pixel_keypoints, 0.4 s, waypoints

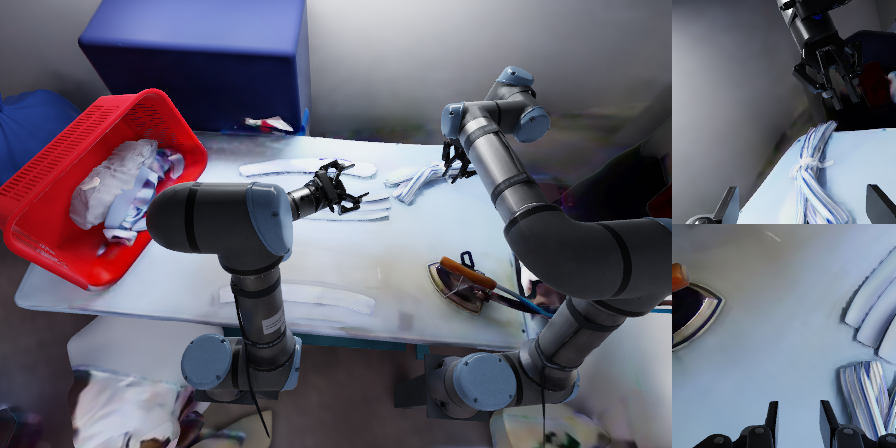R 337 -141 1065, -29 65 70, -68 -66 33, 31. L 70 -125 1014, 84 -37 40, 43 90 -8, 87. Camera 1072, 2 -47 -88

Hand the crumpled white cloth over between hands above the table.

R691446511672494519660471526 L489455500534461500516407500
